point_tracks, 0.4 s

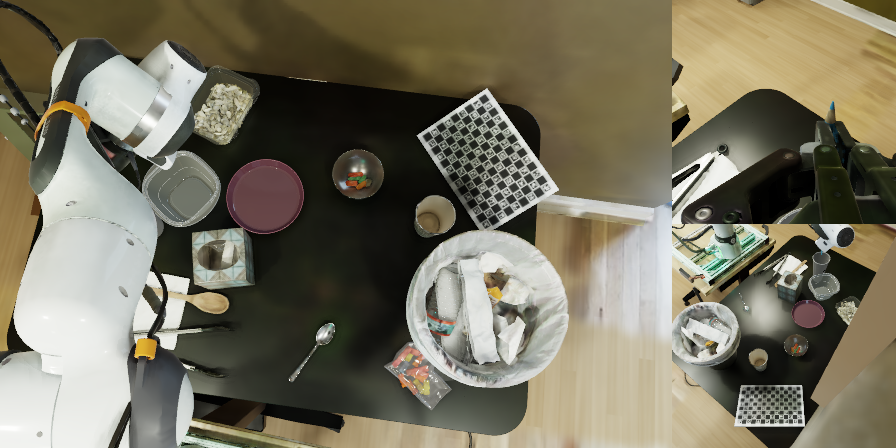R -466 -49 875, -72 58 39, -55 -81 19, 6. Camera 1188, 0 -22 -98
0: (106.2, 152.1, 0.828)
1: (72.8, 201.7, 0.872)
2: (66.0, 189.8, 0.877)

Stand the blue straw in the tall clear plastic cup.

0: (130.2, 162.6, 0.907)
1: (96.9, 206.1, 0.951)
2: (92.0, 197.4, 0.955)
